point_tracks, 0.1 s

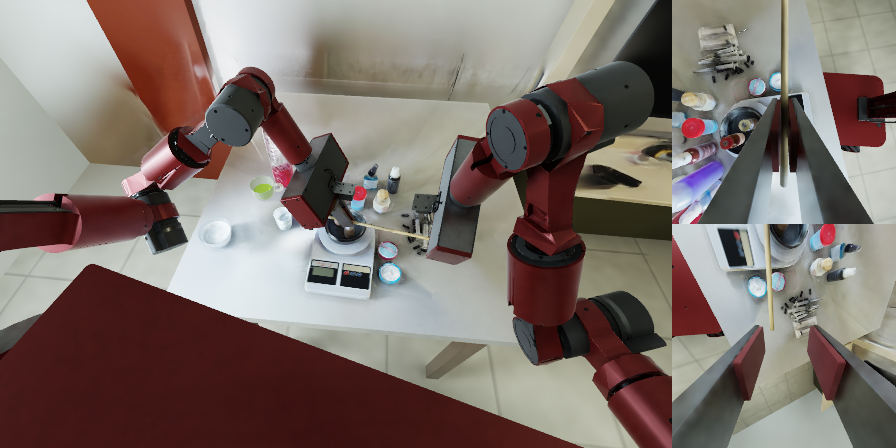R 176 -4 545, 9 24 97, 25 -94 21, 36. L 20 -9 628, 47 63 62, -28 77 -57, 5. Base. Head 20 54. Camera 711, 1 -58 -82
0: (459.1, 199.6, 0.429)
1: (436.1, 237.4, 0.539)
2: (442.1, 206.6, 0.551)
10: (314.8, 175.4, 0.553)
11: (344.6, 224.3, 0.621)
12: (347.9, 214.6, 0.635)
base: (0.000, 0.000, 0.000)
head: (0.341, 0.949)

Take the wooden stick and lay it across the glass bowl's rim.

0: (462.1, 199.5, 0.429)
1: (439.2, 236.6, 0.539)
2: (444.9, 206.6, 0.551)
10: (314.8, 175.4, 0.553)
11: (344.9, 223.4, 0.622)
12: (347.6, 215.6, 0.633)
base: (0.000, 0.000, -0.001)
